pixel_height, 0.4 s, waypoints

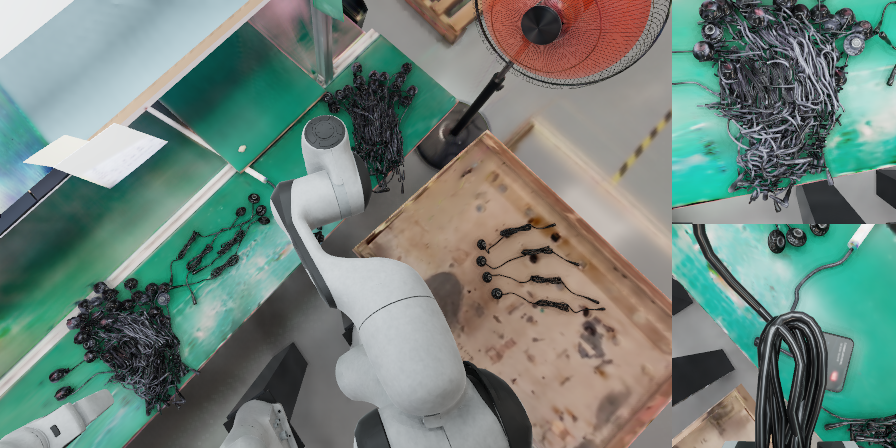R -18 788 229, 0 100 -3, -6 3 100, 22. L -562 793 -309, 0 100 5, 81 -3 59, 78. Camera 1246, 0 99 16, 100 0 0

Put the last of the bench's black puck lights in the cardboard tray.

R360192447503491499490 L087414453500500500500
